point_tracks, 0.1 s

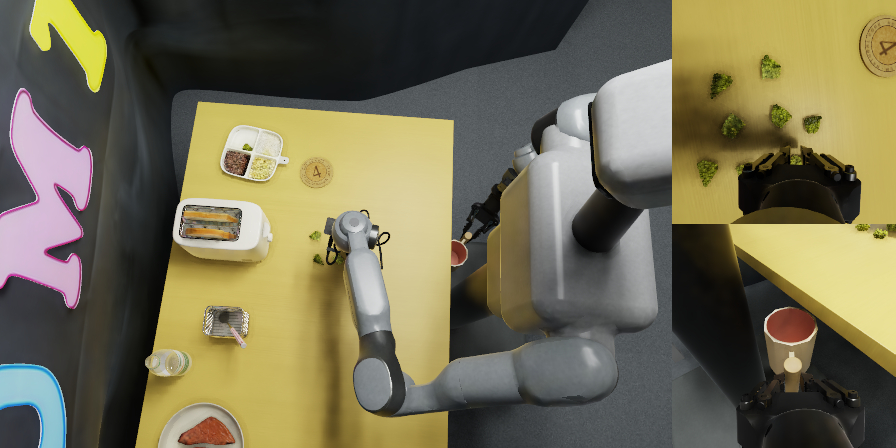R 395 45 1522, -45 72 53, -77 -61 19, 22. L 61 24 1425, 4 3 100, 21 -98 2, 16. Camera 1391, 0 -28 -96
0: (489.2, 209.8, 1.459)
1: (471.0, 243.1, 1.518)
2: (459.7, 234.5, 1.526)
10: (357.1, 231.9, 1.305)
11: (358.6, 226.2, 1.425)
12: (355.9, 238.6, 1.424)

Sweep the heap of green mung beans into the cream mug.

0: (489.2, 209.8, 1.459)
1: (468.0, 240.8, 1.520)
2: (462.7, 236.7, 1.524)
10: (357.4, 232.4, 1.311)
11: (359.0, 226.7, 1.431)
12: (356.3, 239.0, 1.430)
